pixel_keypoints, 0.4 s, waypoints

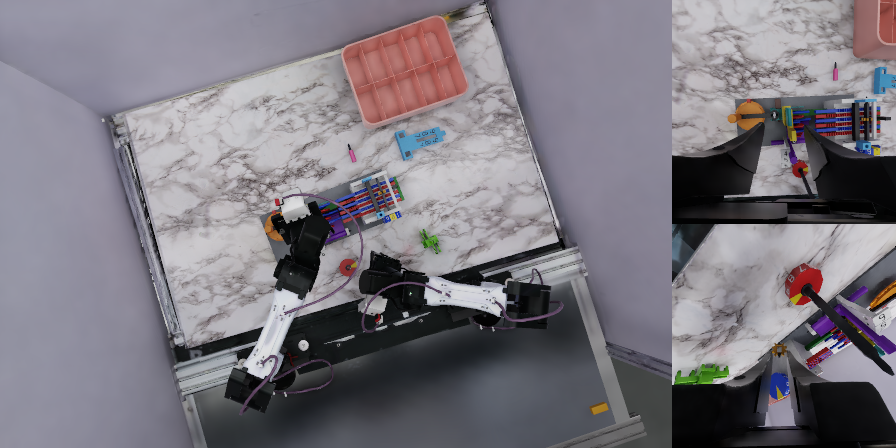R 110 93 1387, -34 -14 93, -89 -26 -37, 21. L -83 -22 1278, -17 -69 70, 94 -33 -10, 57. Camera 1462, 0 -5 -100

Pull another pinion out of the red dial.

R560566532548549527541547534 L474539500483479500452496500
